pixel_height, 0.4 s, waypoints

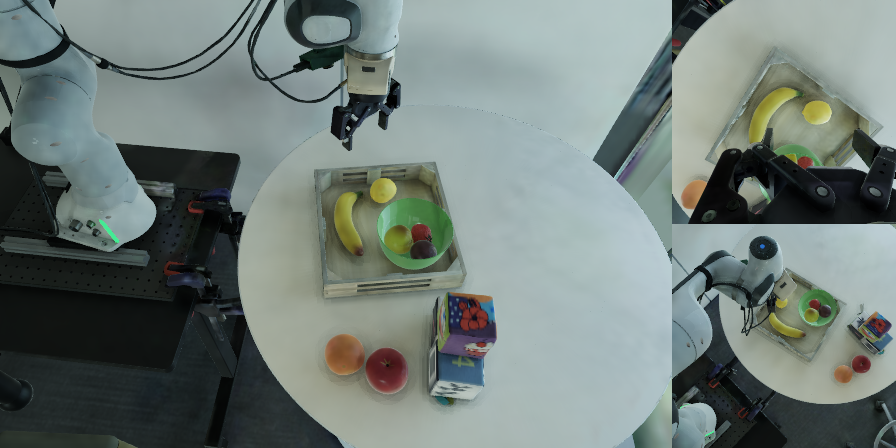R 56 672 701, -1 100 0, 78 1 63, 88. Camera 872, 0 81 59, 100 0 0

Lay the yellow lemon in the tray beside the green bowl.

R363137201500500500500
